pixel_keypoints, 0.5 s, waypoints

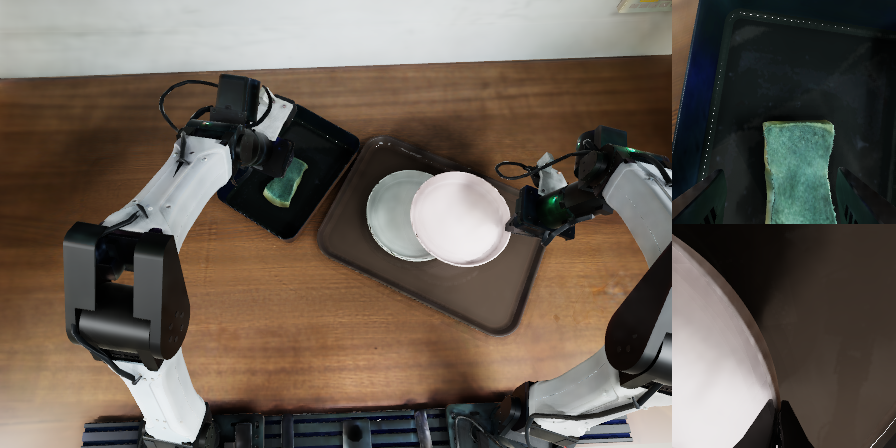R 317 5 765, -31 27 91, 93 29 23, 3. L -112 -133 798, 24 -10 97, 91 37 -18, 54. Camera 790, 0 -36 -93

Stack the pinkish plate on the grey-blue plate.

R691470497640495500647500498 L389357531436385522413370525
